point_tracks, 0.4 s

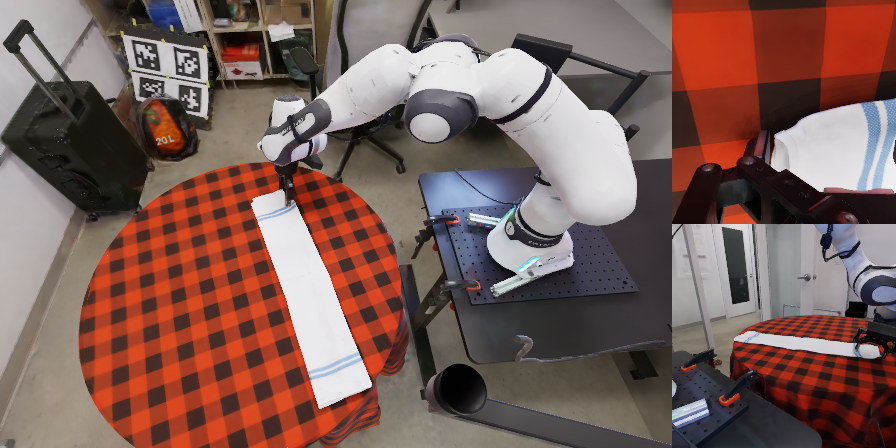R -172 -85 1102, -13 74 66, 33 66 -67, 88. Camera 896, 0 -54 -84
0: (286.2, 168.6, 1.023)
1: (281.6, 189.4, 1.138)
2: (288.8, 208.8, 1.066)

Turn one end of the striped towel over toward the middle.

0: (295.3, 176.2, 0.976)
1: (290.7, 199.7, 1.088)
2: (298.8, 218.7, 1.010)
